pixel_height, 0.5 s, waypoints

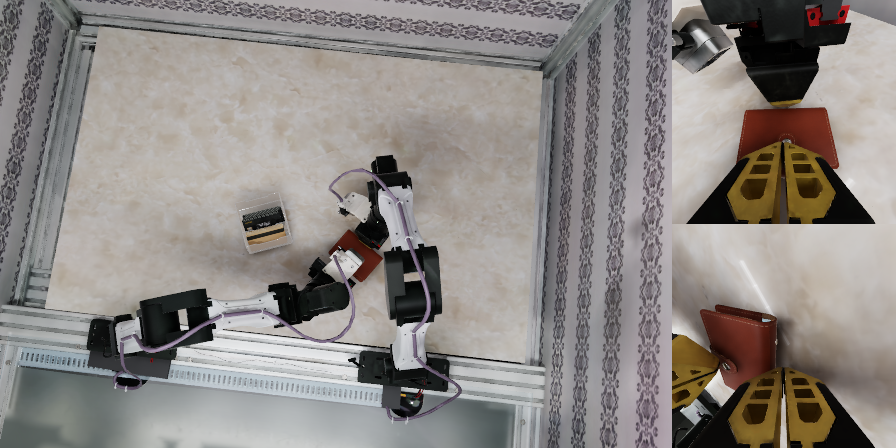R 75 1433 223, -20 94 -28, 56 35 75, 0. L 25 1415 171, 52 60 61, 74 2 -67, 0. Camera 1451, 0 98 18, 100 0 0

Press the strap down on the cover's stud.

R371237025499501500500 L348262056500499497501
